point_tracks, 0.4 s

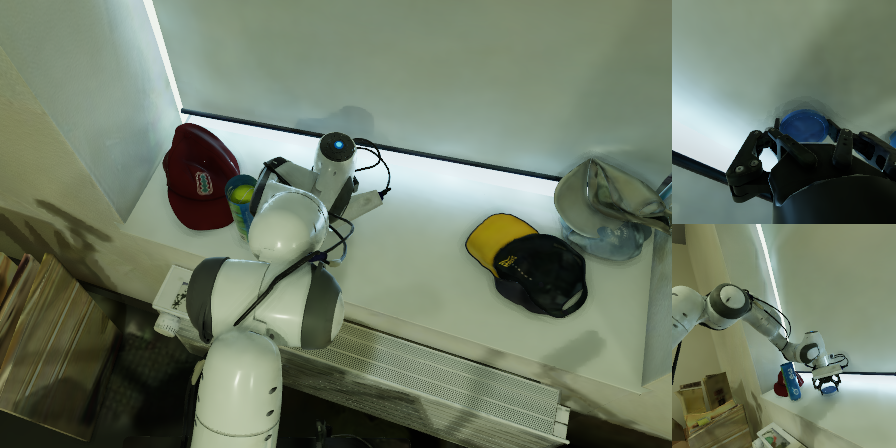R -20 -46 1460, -6 31 95, -87 45 -20, 79. Camera 1282, 0 -46 -89
0: (330.6, 187.7, 1.347)
1: (345.5, 196.7, 1.470)
2: (310.4, 214.4, 1.450)

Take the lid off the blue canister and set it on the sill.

0: (331.8, 186.2, 1.352)
1: (345.9, 193.9, 1.479)
2: (308.1, 212.7, 1.454)
